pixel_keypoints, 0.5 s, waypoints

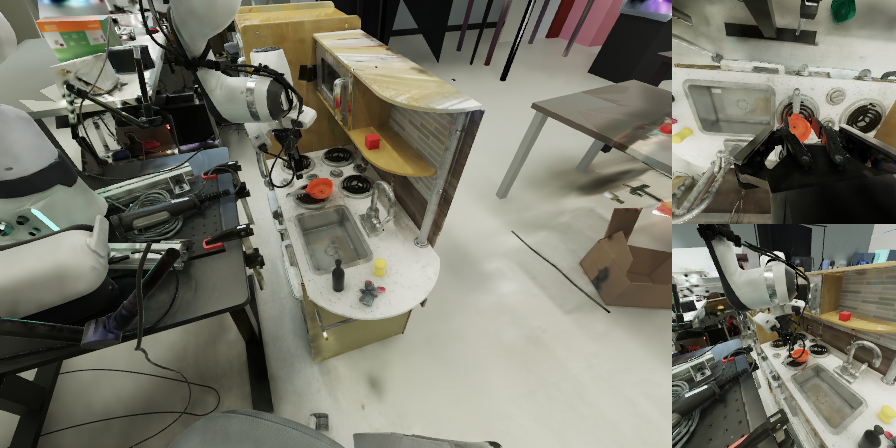R -122 -161 915, 10 67 74, -40 -65 65, 46. Camera 662, 0 -70 -71

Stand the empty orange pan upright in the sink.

R454372506464433501458414508
